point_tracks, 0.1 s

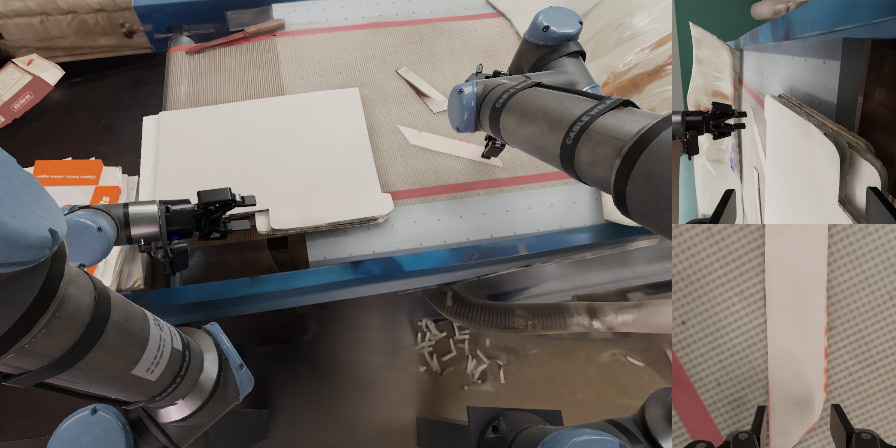R 349 -177 879, 2 42 91, 32 -86 39, 47. L -165 -21 763, 91 -10 40, -31 50 81, 88. Camera 760, -2 -43 -90
0: (508.5, 110.5, 0.771)
1: (485.9, 158.2, 0.866)
2: (490.8, 135.2, 0.893)
10: (188.7, 218.7, 0.715)
11: (249.6, 226.6, 0.807)
12: (256.8, 198.3, 0.719)

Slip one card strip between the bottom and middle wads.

0: (507.6, 110.6, 0.773)
1: (485.0, 160.1, 0.866)
2: (490.3, 134.1, 0.896)
10: (189.3, 219.4, 0.717)
11: (249.9, 227.0, 0.810)
12: (257.1, 199.0, 0.722)
